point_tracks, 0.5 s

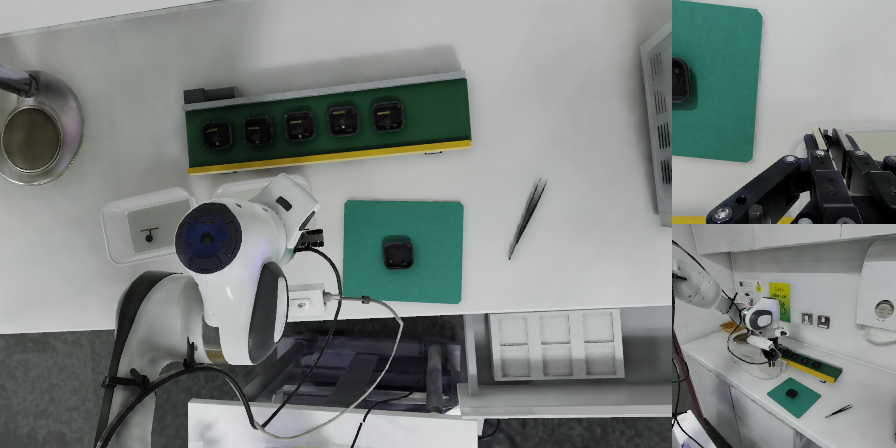R -65 28 855, 18 4 98, -98 8 17, 12. Camera 917, -17 1 -99
0: (272.6, 240.7, 0.737)
1: (304.7, 240.7, 0.852)
2: (285.1, 242.2, 0.858)

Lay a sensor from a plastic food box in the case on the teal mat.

0: (383.0, 264.7, 0.745)
1: (395.7, 258.0, 0.861)
2: (383.2, 258.9, 0.865)
